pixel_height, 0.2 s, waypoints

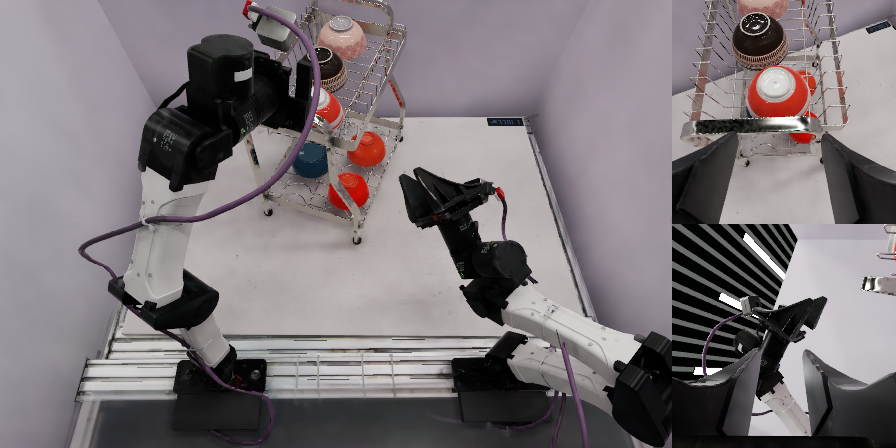R 115 549 416, -41 -51 76, -44 84 32, 35. L -90 462 520, 35 31 88, 92 5 -38, 70. Camera 969, -2 86 51, 100 3 0

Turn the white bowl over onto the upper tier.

R415176420500500500501 L289094506500500500501
